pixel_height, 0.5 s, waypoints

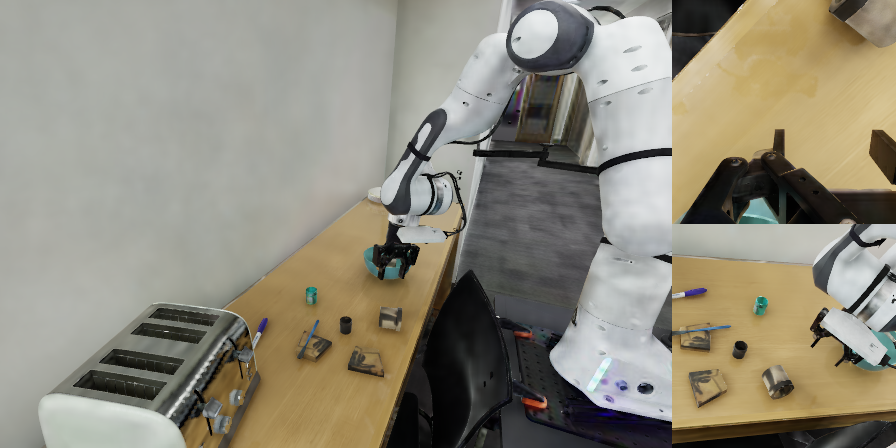R 174 519 907, -12 99 -6, -92 -14 -37, 68. Camera 607, 1 37 93, 100 -2 0

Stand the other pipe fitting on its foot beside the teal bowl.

R390254109534433518501
